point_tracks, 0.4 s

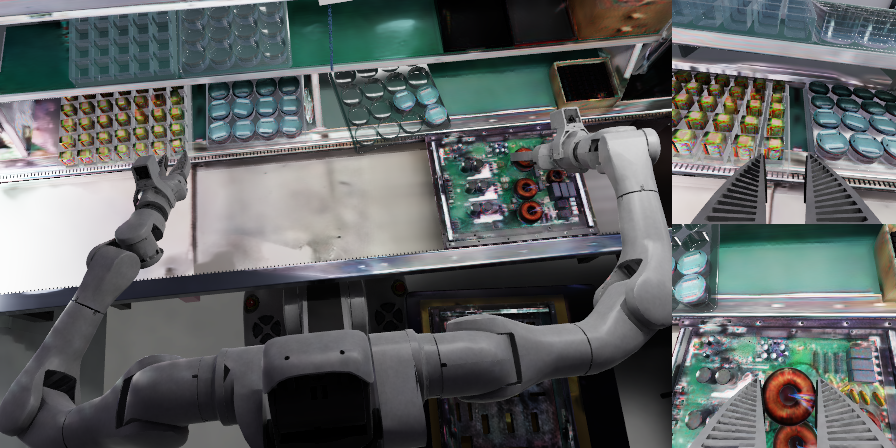R 479 -173 1288, -14 -10 99, 99 -12 13, 57. L -400 -163 1273, -4 -59 80, 98 -16 -7, 43. Camera 1252, -2 -32 -95
0: (552.8, 153.4, 1.170)
1: (512.0, 156.9, 1.283)
2: (540.7, 153.8, 1.293)
10: (164.1, 184.0, 1.177)
11: (187.6, 156.2, 1.271)
12: (163.2, 160.5, 1.276)

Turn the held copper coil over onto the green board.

0: (550.8, 153.9, 1.178)
1: (513.1, 157.6, 1.294)
2: (539.9, 153.5, 1.300)
10: (165.5, 181.3, 1.191)
11: (185.3, 154.4, 1.288)
12: (160.6, 159.0, 1.287)
